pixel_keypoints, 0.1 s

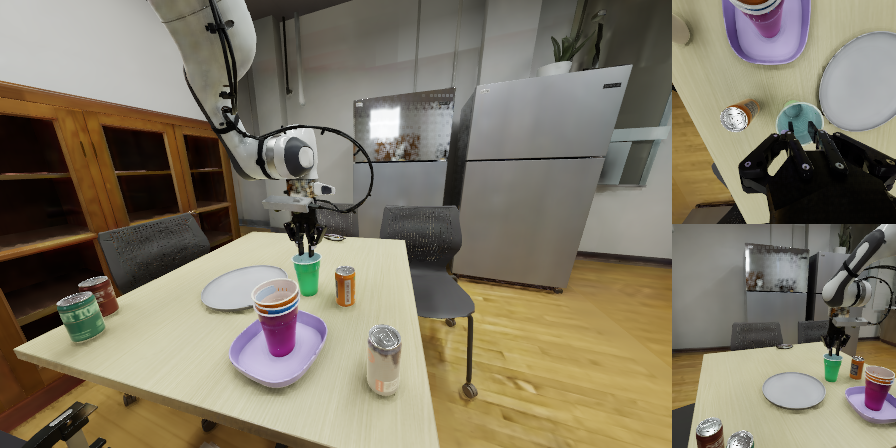R -90 84 643, 2 97 26, -91 -9 40, 30. Camera 388, -3 -96 -27

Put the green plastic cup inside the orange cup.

R469489509478547513466544507
